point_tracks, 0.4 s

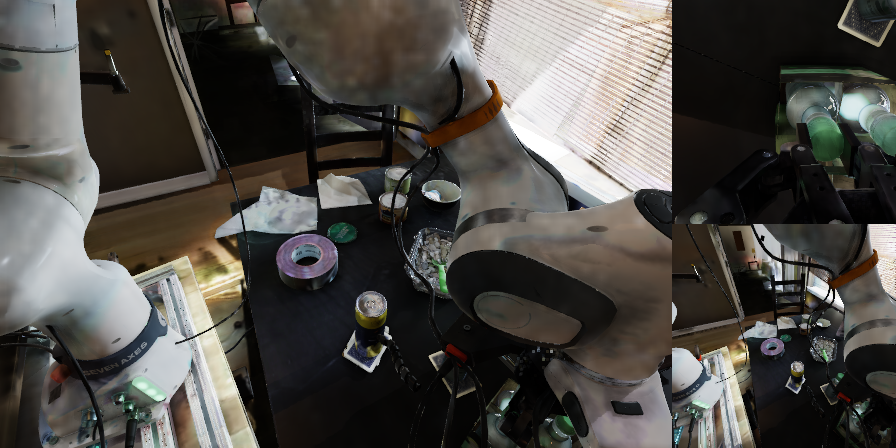R 236 256 433, 3 75 66, 73 -47 50, 26. Camera 647, -3 -75 -66
0: (552.1, 377.8, 0.354)
1: (507.2, 431.9, 0.422)
2: (523.1, 405.3, 0.445)

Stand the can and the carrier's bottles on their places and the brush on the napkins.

0: (594.2, 329.2, 0.291)
1: (538.7, 393.8, 0.365)
2: (546.2, 381.1, 0.375)
